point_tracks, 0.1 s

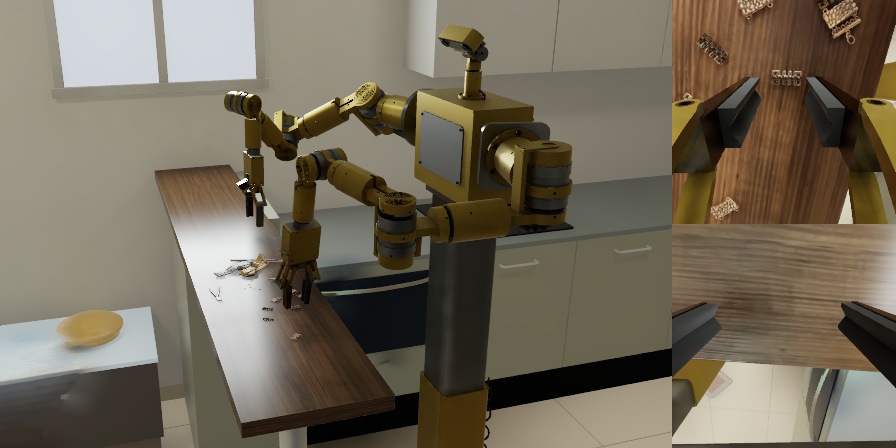R -257 -3 2313, -2 95 32, -39 -31 87, 91. L -100 192 1830, -9 84 53, 88 -19 45, 38. Camera 835, 0 -94 -34
0: (254.0, 186.5, 2.274)
1: (260.1, 228.4, 2.265)
2: (249.7, 217.7, 2.361)
10: (299.3, 261.5, 1.766)
11: (306.6, 297.9, 1.843)
12: (285.7, 303.3, 1.817)

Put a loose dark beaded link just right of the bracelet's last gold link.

0: (254.0, 186.4, 2.274)
1: (260.0, 228.4, 2.265)
2: (249.6, 217.7, 2.361)
10: (296.8, 258.6, 1.785)
11: (304.6, 295.3, 1.860)
12: (283.0, 299.5, 1.838)
